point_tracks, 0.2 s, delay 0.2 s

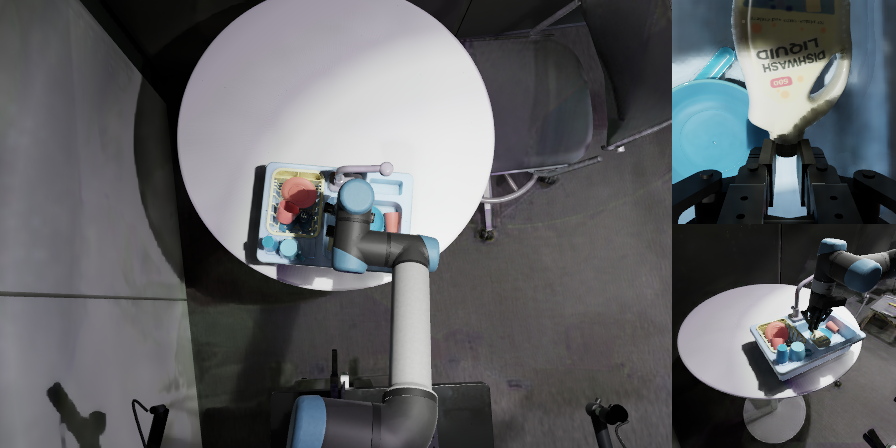R 29 -18 1385, -5 14 99, -98 -22 -1, 13. Camera 1475, 0 -15 -99
0: (350.7, 209.4, 1.267)
1: (353.4, 218.6, 1.386)
2: (341.2, 215.8, 1.385)

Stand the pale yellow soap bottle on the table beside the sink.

0: (352.0, 207.6, 1.256)
1: (352.4, 216.2, 1.375)
2: (344.6, 214.5, 1.375)
